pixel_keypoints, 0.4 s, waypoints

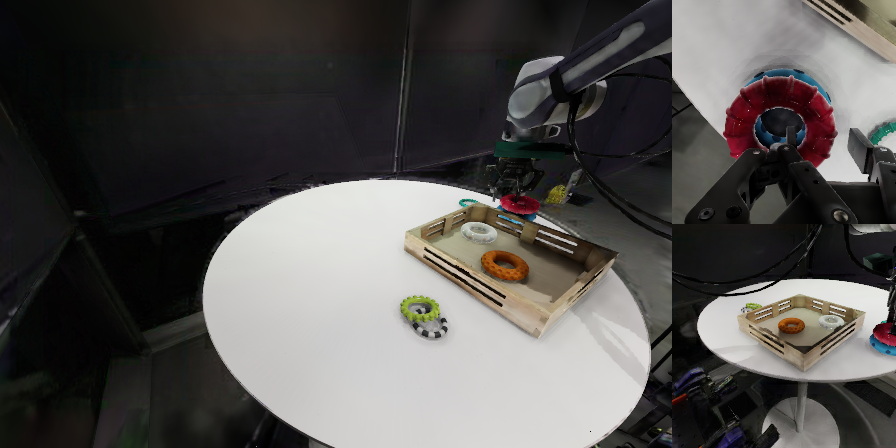R 490 -72 758, 5 88 47, -89 -18 43, 49. Camera 379, -4 -87 -49

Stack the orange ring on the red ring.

R687365391688439399660436398
